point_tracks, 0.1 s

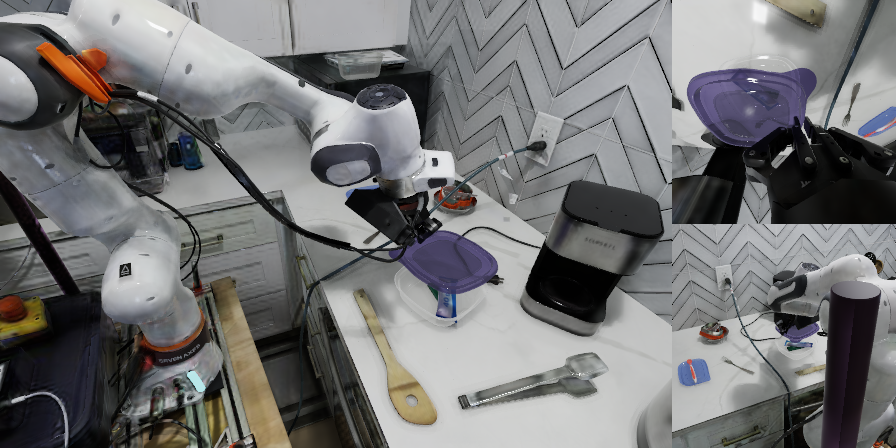R 179 25 719, 33 60 72, -56 -49 67, 15. Camera 578, -3 -81 -58
0: (409.0, 199.0, 0.632)
1: (424.6, 239.7, 0.708)
2: (412.9, 231.5, 0.731)

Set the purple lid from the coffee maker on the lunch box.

0: (404.9, 200.5, 0.635)
1: (419.5, 238.6, 0.715)
2: (412.5, 234.1, 0.729)
